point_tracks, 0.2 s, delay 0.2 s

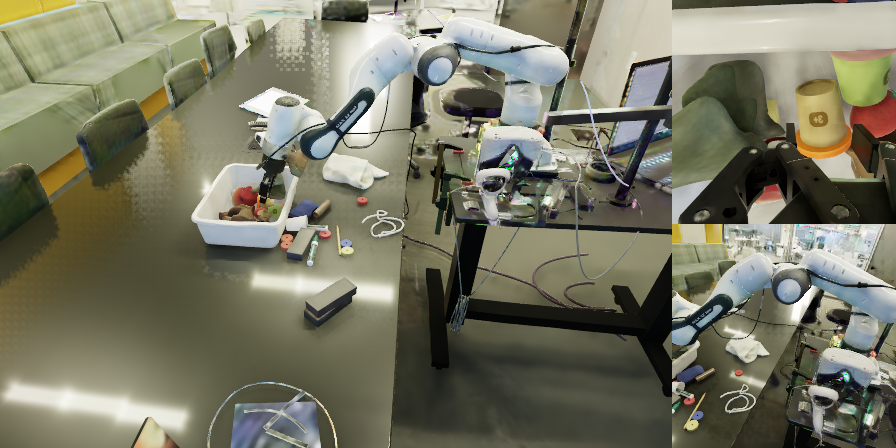R -234 -93 1467, -29 75 60, -15 58 -80, 50. Camera 833, 0 -82 -58
0: (272.7, 166.1, 1.395)
1: (268.2, 190.5, 1.495)
2: (262.3, 201.7, 1.439)

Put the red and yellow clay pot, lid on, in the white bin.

0: (281.2, 143.1, 1.338)
1: (276.1, 170.1, 1.438)
2: (270.4, 181.1, 1.382)
